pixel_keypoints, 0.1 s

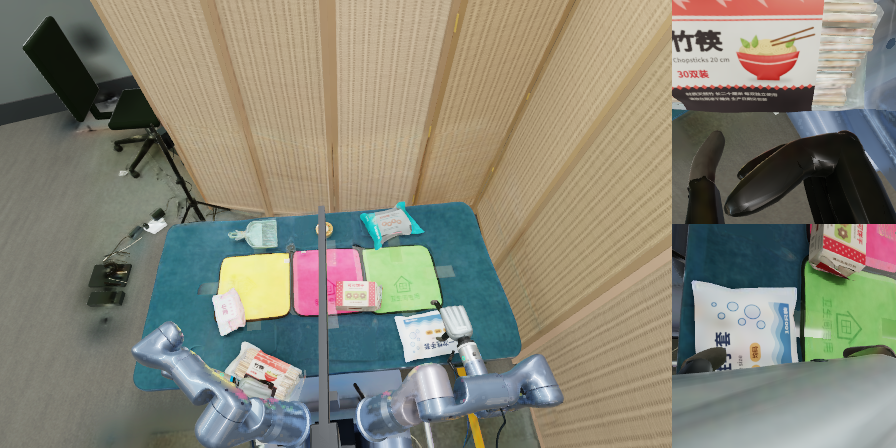R 345 329 1225, -46 25 85, -10 -97 23, 104, tips -13 66 140, -17 158 142, -28 81 97, -43 83 85, -57 80 72. L -241 569 1184, 2 57 82, 91 33 -25, 103, tips 14 63 142, 19 156 142, 37 80 103, 46 81 82, 59 86 68. Camera 1328, -2 -57 -82

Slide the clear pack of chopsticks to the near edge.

R627643500603674499597614501 L422748512445771512413746510
